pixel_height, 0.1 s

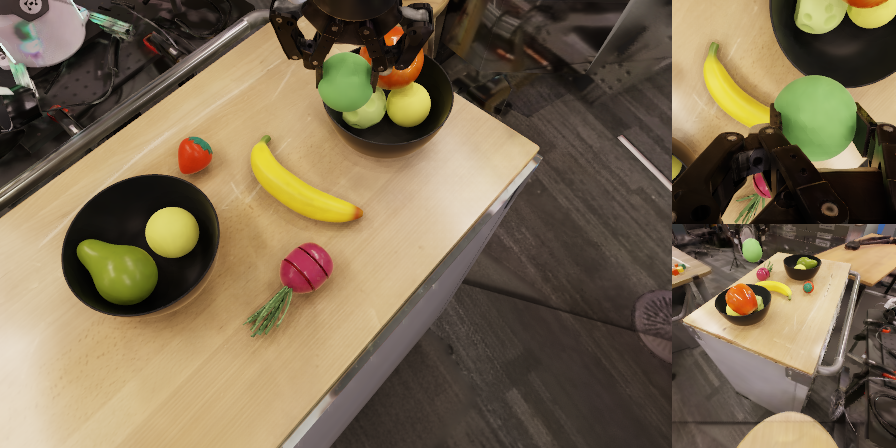R 10 383 364, -3 99 10, 100 4 -7, 50. Camera 553, 0 89 46, 100 0 0

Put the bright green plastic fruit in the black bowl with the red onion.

R279133154495456493460
